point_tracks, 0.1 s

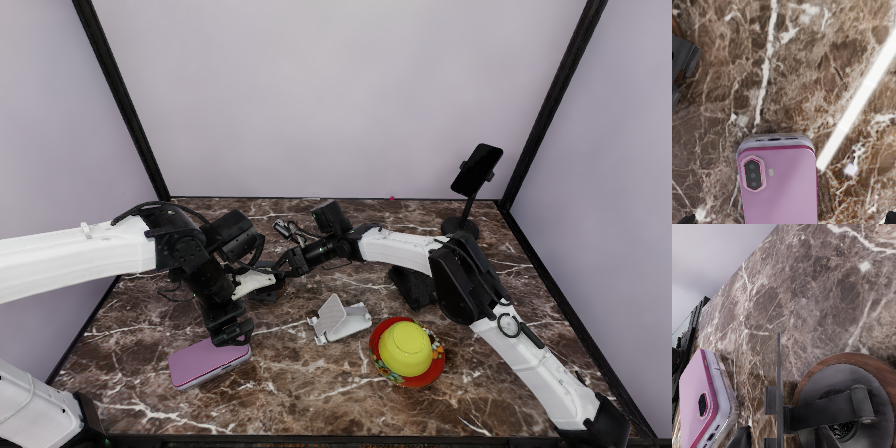R -146 115 776, -91 41 8, 11 4 99, 33. L -189 181 611, 12 69 72, 46 60 -65, 94. Camera 660, 1 -76 -65
0: (320.2, 251.6, 0.766)
1: (271.8, 273.2, 0.749)
2: (278.3, 270.8, 0.802)
10: (211.3, 284.8, 0.525)
11: (244.6, 345.4, 0.573)
12: (229.1, 297.1, 0.648)

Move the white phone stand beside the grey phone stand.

0: (335.3, 245.5, 0.757)
1: (286.5, 266.5, 0.747)
2: (293.1, 264.0, 0.800)
10: (232.8, 278.7, 0.529)
11: (274.2, 334.6, 0.579)
12: (256.1, 287.9, 0.655)
